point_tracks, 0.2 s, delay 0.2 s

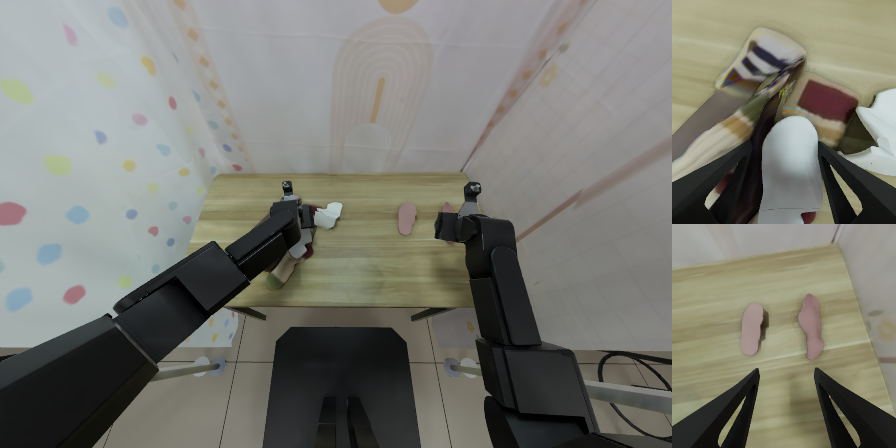R 306 5 578, 9 -7 99, 99 12 -8, 61. L -133 -7 695, -7 13 99, 99 -14 9, 76. Base. Camera 629, 0 -50 -87
0: (473.2, 230.2, 0.459)
1: (433.6, 224.1, 0.581)
2: (464.3, 227.9, 0.575)
10: (289.9, 215.7, 0.576)
11: (309.9, 219.9, 0.699)
12: (280.4, 223.9, 0.691)
base: (0.000, 0.000, 0.000)

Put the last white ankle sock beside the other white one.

0: (473.3, 230.2, 0.459)
1: (433.3, 224.1, 0.581)
2: (464.5, 227.9, 0.575)
10: (292.4, 215.8, 0.582)
11: (311.2, 220.7, 0.704)
12: (283.8, 224.5, 0.696)
base: (0.000, 0.000, -0.001)
